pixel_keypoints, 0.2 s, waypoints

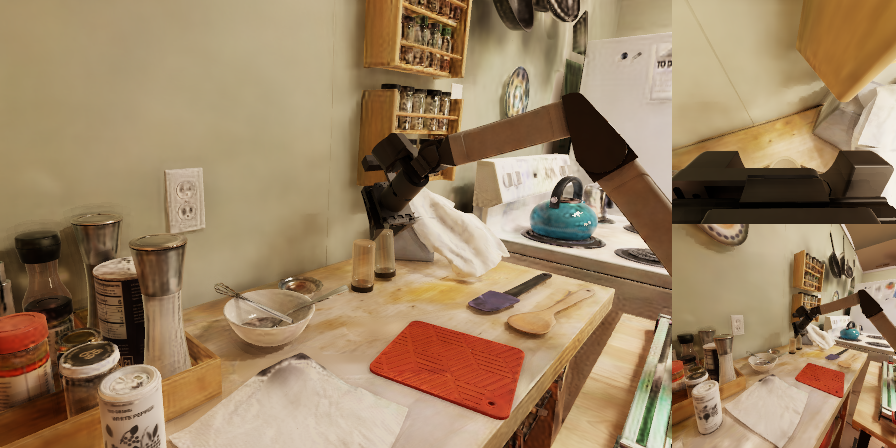R 105 29 918, -32 44 84, 91 -12 41, 44. Camera 336, 3 -97 -23

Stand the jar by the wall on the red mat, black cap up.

R591448502551488494557486480
